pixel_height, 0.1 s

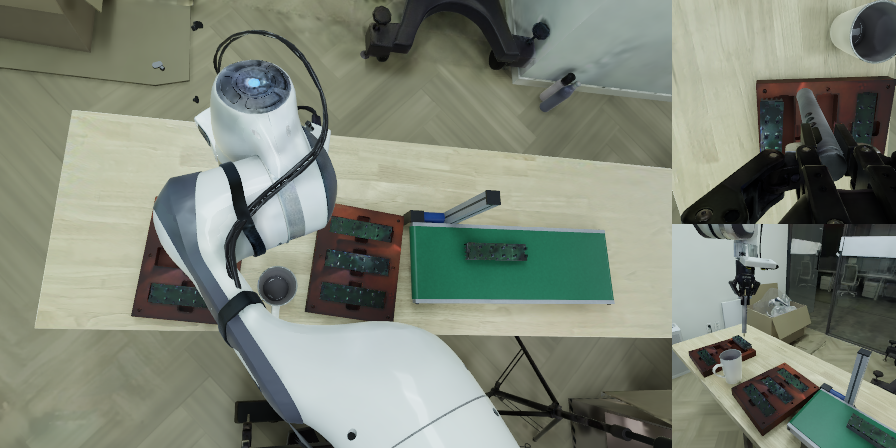R -20 695 176, -2 100 -8, -12 -9 -99, 21. Camera 1004, 18 96 20, 98 -18 0

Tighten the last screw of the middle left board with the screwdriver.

R268220337499499504479
